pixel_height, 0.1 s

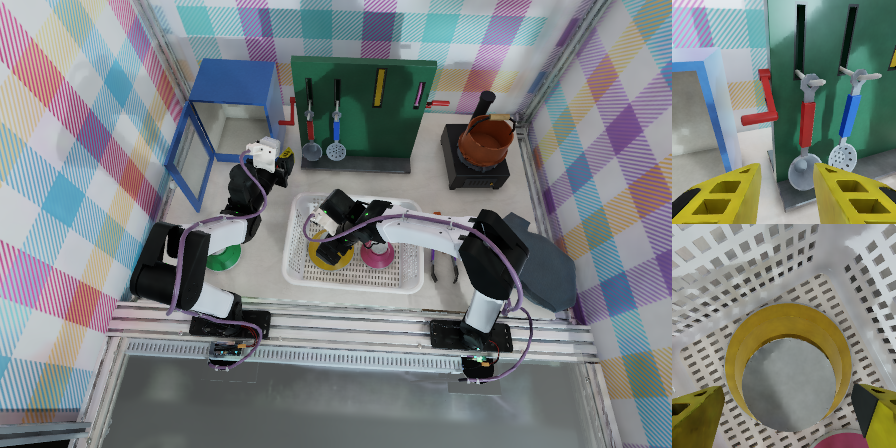R -4 870 400, -36 91 22, 53 1 85, 83. L -139 734 596, 35 5 93, 94 0 -35, 33. Camera 944, 0 89 46, 100 0 0

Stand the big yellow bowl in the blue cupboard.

R332241063500501498501 L280153204498500501501
